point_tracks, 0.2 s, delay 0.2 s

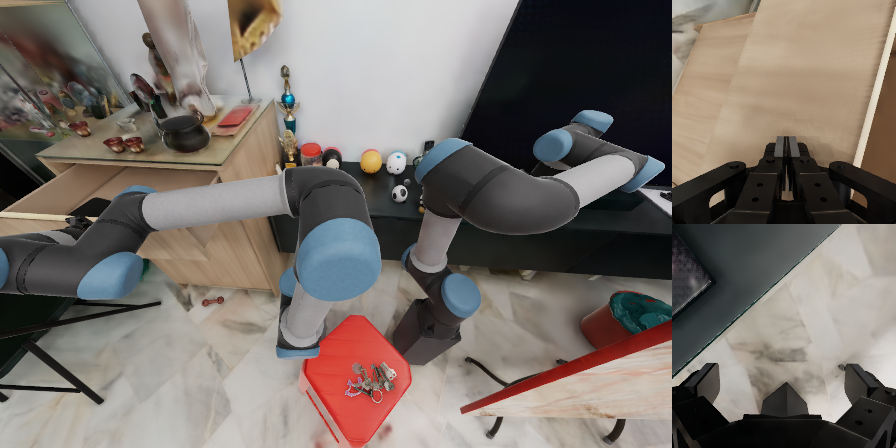R 687 -87 804, 0 66 75, 70 54 -47, 85. L -564 37 542, -34 -8 94, -27 -95 -18, 2. Camera 1277, 1 -68 -73
0: (547.7, 172.8, 0.714)
1: (508.6, 193.5, 0.829)
2: (540.4, 207.5, 0.779)
10: (68.4, 247.7, 0.430)
11: (105.1, 234.9, 0.540)
12: (109.1, 243.2, 0.544)

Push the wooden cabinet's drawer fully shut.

0: (547.7, 172.7, 0.714)
1: (508.6, 193.5, 0.829)
2: (540.4, 207.4, 0.779)
10: (84.7, 233.4, 0.456)
11: (116.9, 224.1, 0.566)
12: (120.6, 232.1, 0.570)
